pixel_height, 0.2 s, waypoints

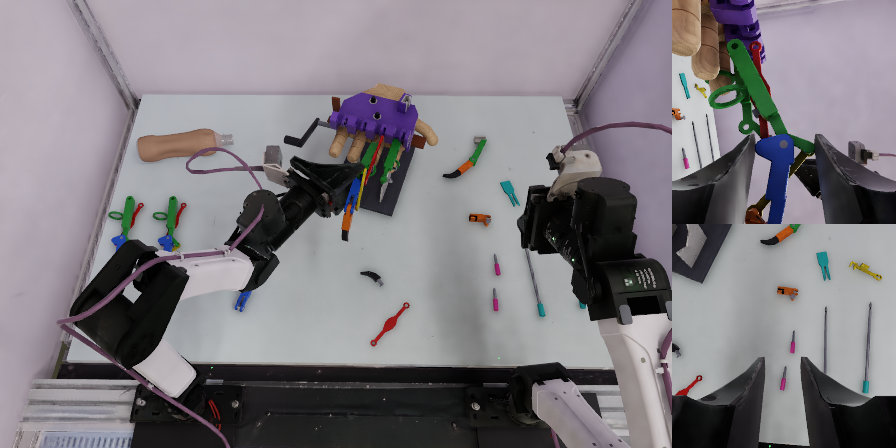R 308 690 411, -6 55 83, 100 0 7, 27. L 21 709 519, 66 -13 74, -4 -99 -14, 47. Camera 958, -1 86 51, 100 1 0

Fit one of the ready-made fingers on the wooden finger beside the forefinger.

R533221268500500500501 L354174250501500500456
